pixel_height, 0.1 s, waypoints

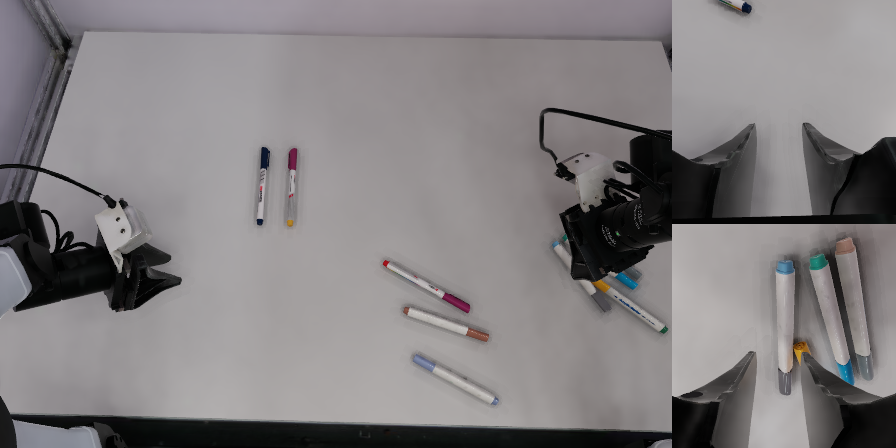R 356 732 316, -16 95 28, 88 1 47, 31. L -236 716 302, 79 44 42, 48 -1 -88, 30. Camera 780, 0 89 46, 100 0 0

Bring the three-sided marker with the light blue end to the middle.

R578269015502499500501 L167268064498500500501
